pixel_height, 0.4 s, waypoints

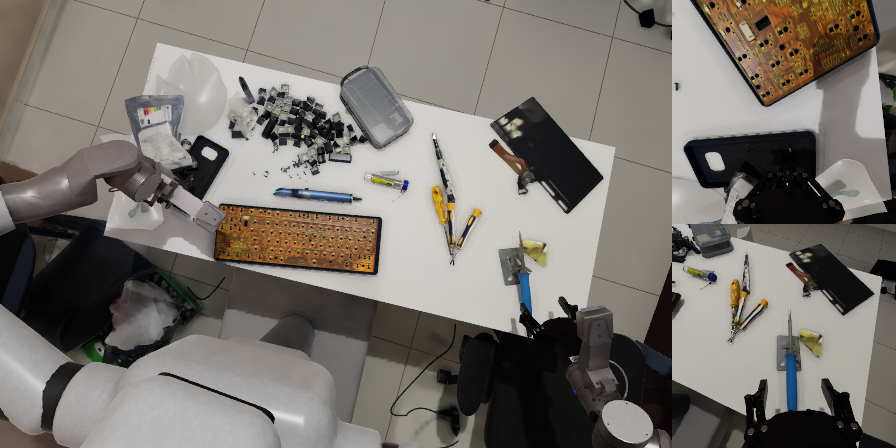R 394 913 -76, -12 74 67, 99 0 17, 69. L -341 1001 162, 0 100 0, -57 0 -82, 2. Camera 1024, -1 100 9, 100 1 0

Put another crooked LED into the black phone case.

R544307111500500500501 L186193016500500500499
